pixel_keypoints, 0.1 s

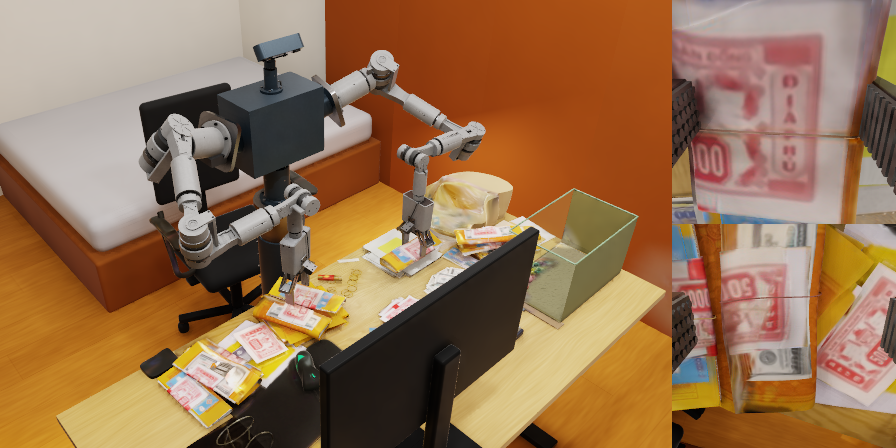R -105 192 1767, 0 83 56, -42 51 -75, 79. L 250 84 2066, -1 83 57, -64 -44 63, 66. Camera 1299, 0 -83 -56

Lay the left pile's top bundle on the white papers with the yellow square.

R461552501471586503453621500 L580497503569535501586551504
